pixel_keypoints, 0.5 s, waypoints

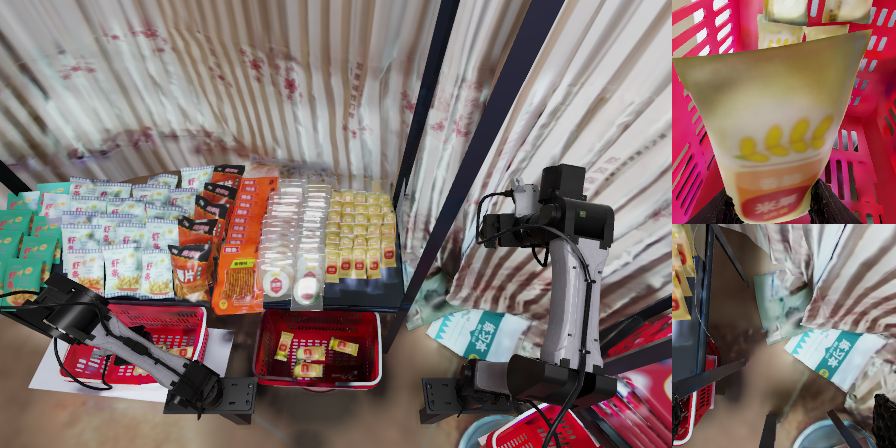R 365 22 796, -4 11 99, 100 1 3, 94. L -539 376 1065, 26 55 79, -5 -81 58, 33. Camera 1415, 2 -56 -83

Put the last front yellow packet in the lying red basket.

R698507500639515500693515500 L288688562316684561314706573
